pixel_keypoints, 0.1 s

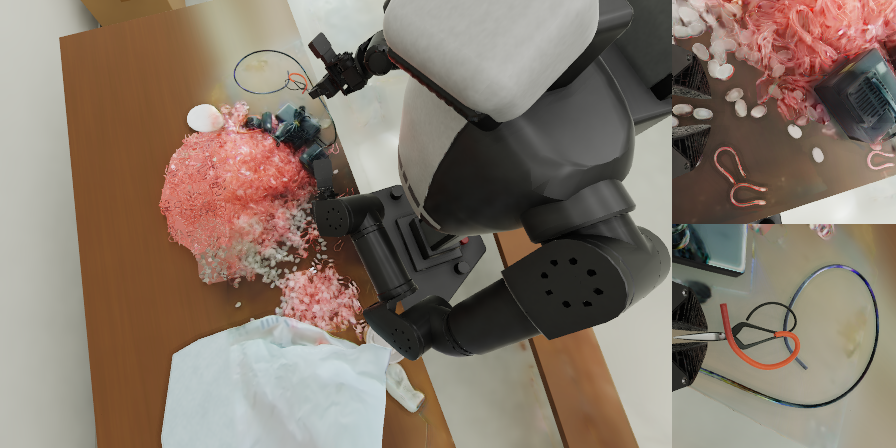R -80 -458 1063, -51 -16 85, 61 -76 22, 8. L -31 -59 968, -5 -14 99, 99 -12 4, 21. Camera 943, 0 -28 -96

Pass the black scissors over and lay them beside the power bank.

R494291500475306502478301499 L491477501499470501483473501
